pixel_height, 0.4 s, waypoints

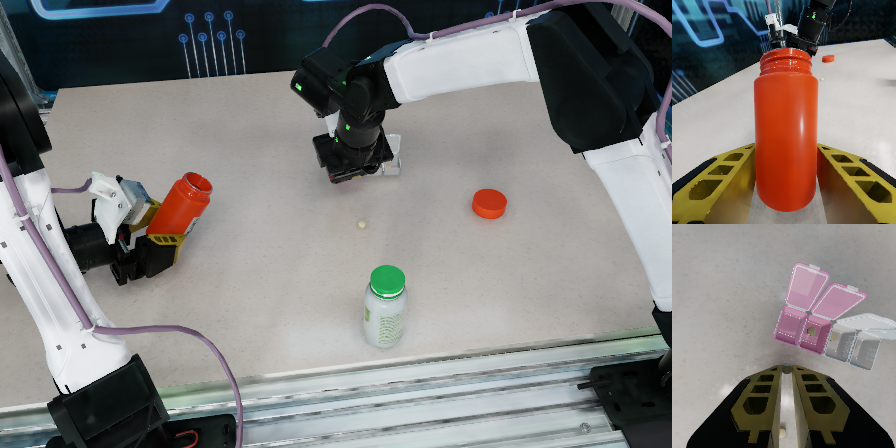R 13 585 704, -10 90 43, 94 -6 34, 9. L -231 568 573, 77 26 58, 56 17 -81, 52. Camera 620, 0 70 71, 100 1 0

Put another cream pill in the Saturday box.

R340151049522515514494 L170227052500500500484
